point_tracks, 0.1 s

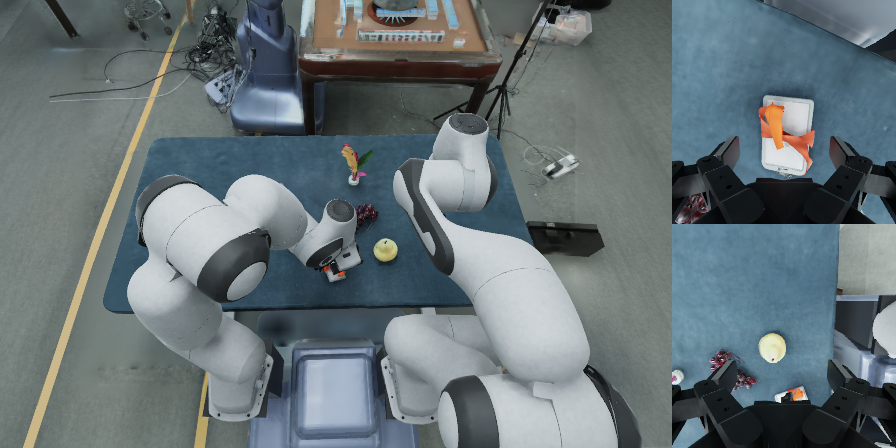R 239 -27 933, 0 48 88, 1 88 -48, 85. L -3 127 1135, -4 49 87, -91 34 -23, 85. Camera 1115, 2 -49 -87
0: (438.8, 187.8, 0.827)
1: (424.6, 197.0, 0.958)
2: (429.8, 231.6, 0.908)
10: (336.7, 247.7, 1.031)
11: (319.9, 269.9, 1.123)
12: (349.9, 257.8, 1.148)

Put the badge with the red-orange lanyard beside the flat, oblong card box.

10: (337.1, 251.5, 1.062)
11: (320.6, 272.9, 1.154)
12: (349.9, 261.3, 1.178)
